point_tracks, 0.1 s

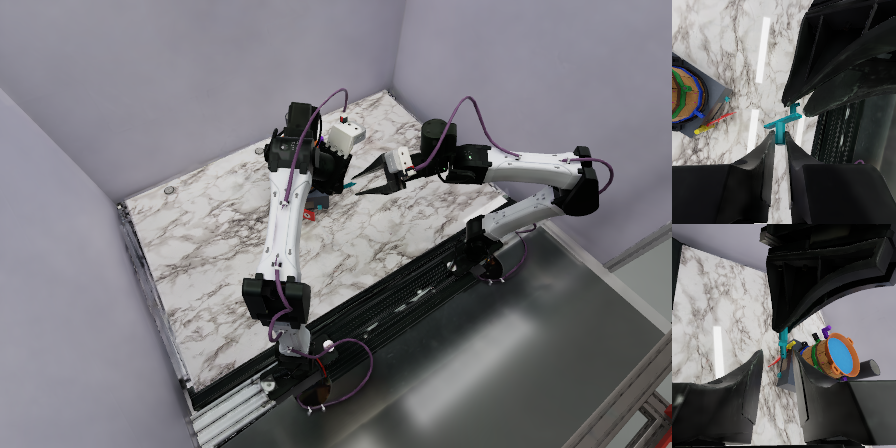R 55 -94 802, -96 28 -1, -28 -96 -3, 34. L 8 -91 801, 56 0 83, 69 56 -47, 11. Camera 940, 0 -53 -85
0: (408.0, 169.9, 0.803)
1: (362.5, 195.2, 0.803)
2: (356.1, 173.1, 0.801)
10: (307.4, 179.5, 0.701)
11: (344.0, 188.5, 0.793)
12: (335.1, 182.0, 0.808)

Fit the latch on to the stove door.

0: (404.8, 170.6, 0.802)
1: (359.1, 195.5, 0.801)
2: (352.9, 173.5, 0.799)
10: (307.5, 179.5, 0.701)
11: (342.6, 187.3, 0.796)
12: (336.7, 183.1, 0.805)
